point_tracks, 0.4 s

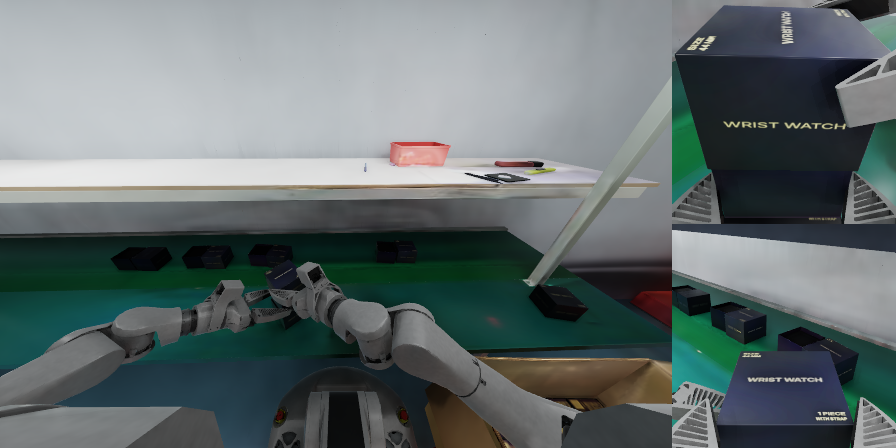R -145 177 583, -62 -2 78, 73 -39 57, 108. L -191 262 634, 65 12 75, 67 37 -64, 97. Base. Camera 636, 0 -87 -50
0: (308.9, 293.3, 0.489)
1: (270.1, 293.5, 0.547)
2: (306.1, 270.4, 0.619)
10: (243.2, 309.3, 0.544)
11: (288.3, 313.2, 0.596)
12: (271.6, 291.3, 0.671)
base: (0.000, 0.000, 0.000)

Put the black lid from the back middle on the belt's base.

0: (309.6, 293.0, 0.496)
1: (272.5, 293.8, 0.556)
2: (306.2, 273.4, 0.626)
10: (243.2, 310.0, 0.544)
11: (290.1, 316.5, 0.589)
12: (270.1, 290.0, 0.679)
